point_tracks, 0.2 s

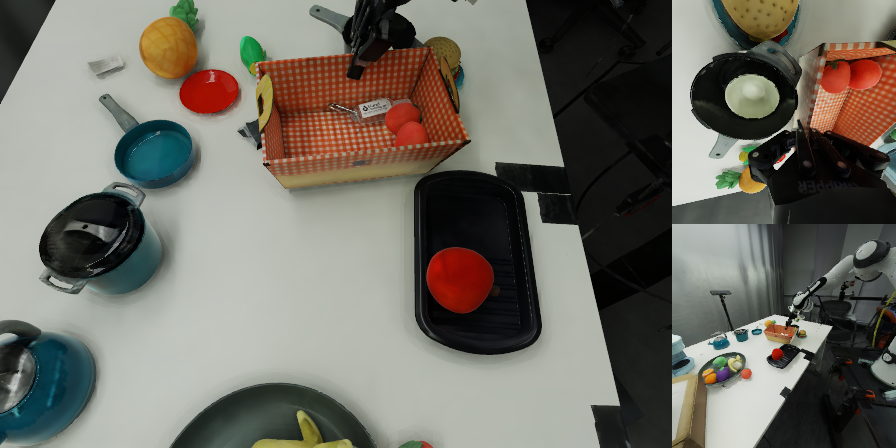R 28 -232 629, -32 65 69, 15 75 -64, 6. Camera 536, 1 -45 -89
0: (387.1, -14.2, 0.546)
1: (353.4, 64.9, 0.637)
2: (356.5, 73.8, 0.621)

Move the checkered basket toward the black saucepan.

0: (385.7, -13.1, 0.548)
1: (353.1, 66.4, 0.638)
2: (355.4, 73.4, 0.626)
